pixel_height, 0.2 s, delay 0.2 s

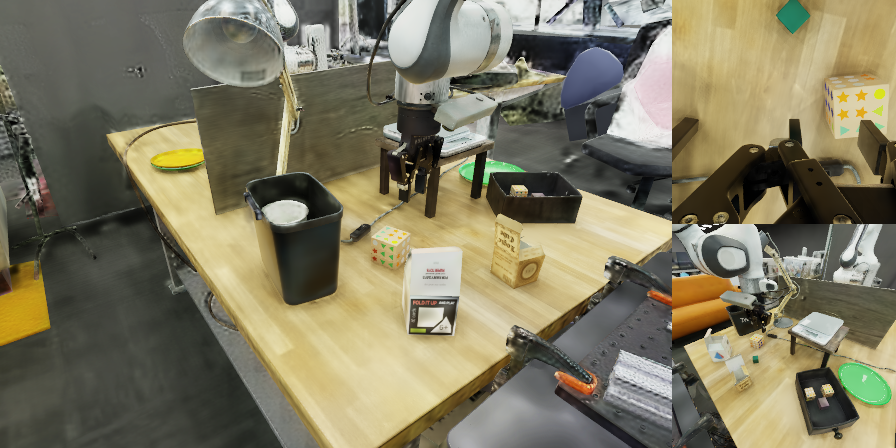R 136 341 717, -1 100 -2, -70 -2 -72, 45. Camera 476, -1 49 87, 100 2 0

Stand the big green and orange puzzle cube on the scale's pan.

R392201130502486499499
